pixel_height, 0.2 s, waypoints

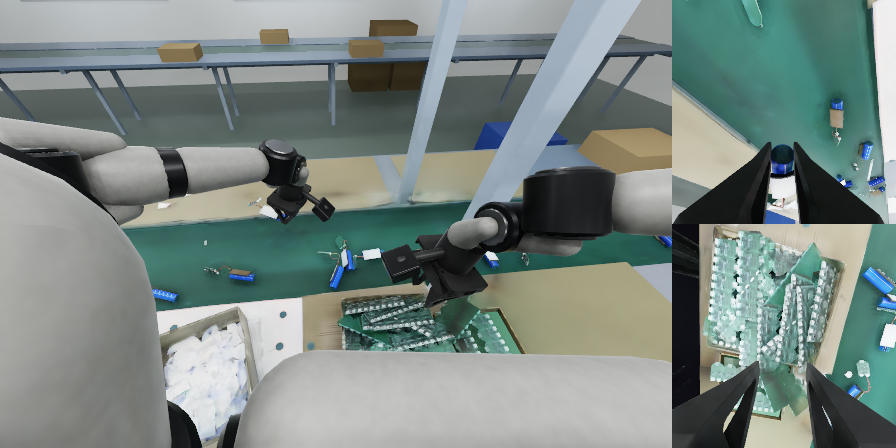R 154 394 219, -20 98 -5, -25 0 97, 41. L -126 455 463, -24 97 7, -38 -3 -92, 19. Base. Camera 612, 0 72 70, 100 0 0

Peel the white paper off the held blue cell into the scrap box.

R421288222502499504499 L287211195495526509481 B500500500
